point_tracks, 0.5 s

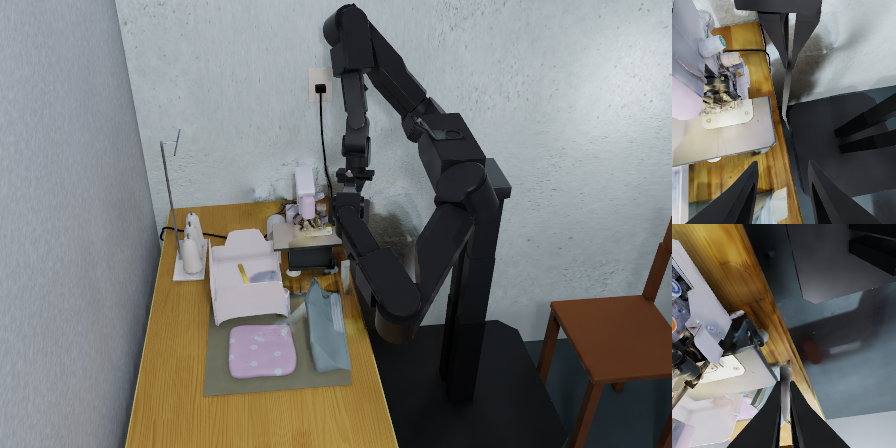R 52 -61 1879, -3 95 31, 98 8 -17, 6. L 35 -16 1744, 3 18 98, 100 4 -4, 39. Camera 1188, 0 -83 -56
0: (355.9, 160.8, 1.842)
1: (349.8, 201.9, 1.882)
2: (358.8, 202.7, 1.877)
10: (348.7, 208.6, 1.626)
11: (360.6, 218.4, 1.742)
12: (338.3, 217.6, 1.745)

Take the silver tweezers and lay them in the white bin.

0: (355.9, 164.1, 1.814)
1: (350.7, 206.7, 1.844)
2: (357.9, 207.1, 1.843)
10: (351.7, 212.3, 1.659)
11: (363.9, 221.5, 1.775)
12: (341.4, 220.8, 1.778)
